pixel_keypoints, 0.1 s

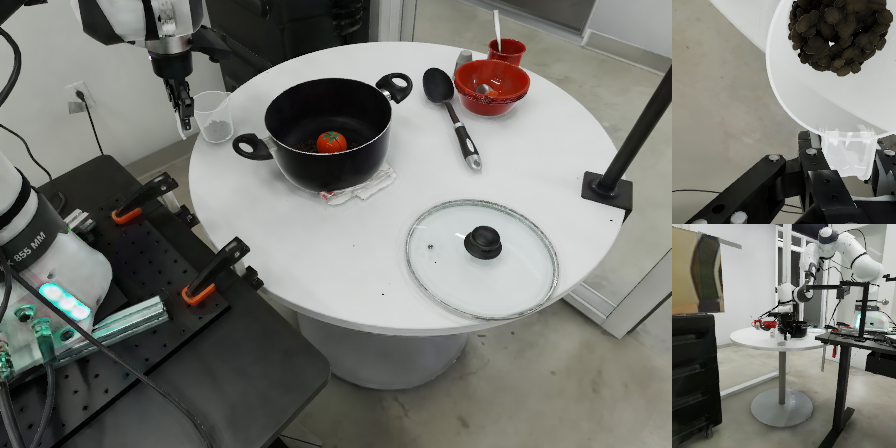R -326 -216 895, -8 71 70, 54 62 -56, 26. Camera 582, -4 -65 -76

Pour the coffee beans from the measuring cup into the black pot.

R346242465355324460358332476
